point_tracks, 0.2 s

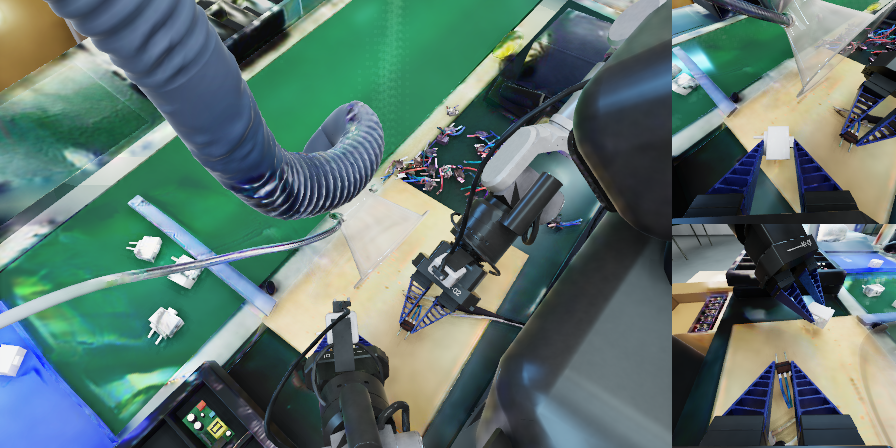R 121 166 820, -60 79 11, -72 -60 35, 24. L 8 183 795, -9 -35 93, 99 -10 6, 43. Camera 844, 0 -52 -86
0: (454.6, 267.4, 0.807)
1: (419.4, 332.7, 0.812)
2: (399.0, 314.9, 0.828)
10: (349.8, 386.0, 0.683)
11: (360.2, 335.0, 0.797)
12: (321.2, 339.7, 0.793)

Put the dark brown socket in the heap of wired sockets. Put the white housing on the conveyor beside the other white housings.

0: (454.6, 267.3, 0.805)
1: (413.7, 327.8, 0.814)
2: (404.4, 319.7, 0.821)
10: (349.8, 386.1, 0.683)
11: (346.9, 336.8, 0.796)
12: (334.6, 338.2, 0.795)
